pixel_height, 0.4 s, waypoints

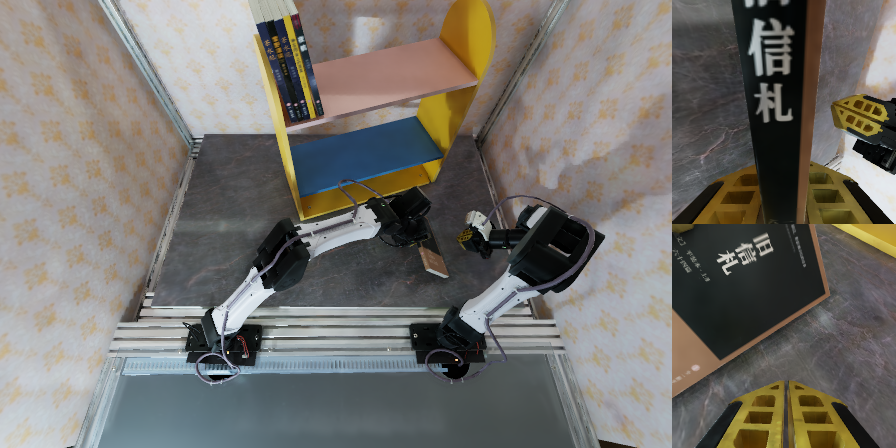R 385 801 389, -66 68 33, 45 1 89, 0. L 248 758 373, 63 77 9, 76 -63 13, 12. Camera 854, 0 87 48, 100 0 0

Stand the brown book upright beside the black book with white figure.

R461240051500500500500 L425235109501501494488
